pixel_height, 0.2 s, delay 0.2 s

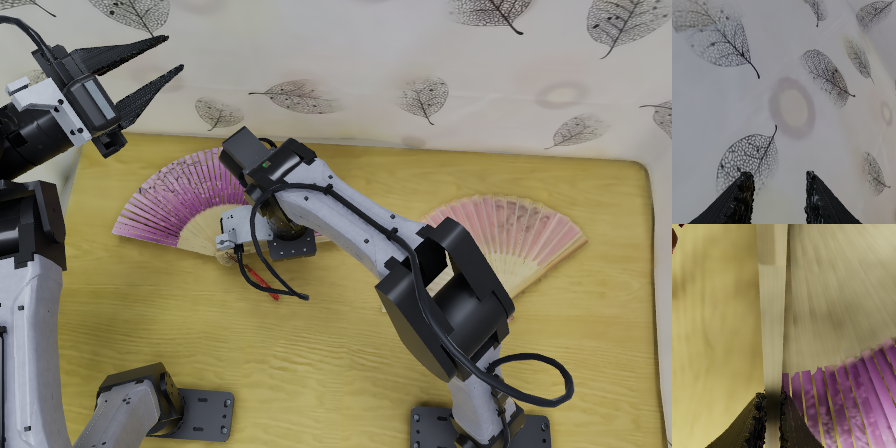R -69 819 283, -4 100 2, -17 -2 99, 10. L -157 422 322, 85 -10 51, 47 59 -66, 27. Camera 876, 0 93 36, 100 0 0

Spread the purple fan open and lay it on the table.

R282242046497500494490 L161056460503499501501
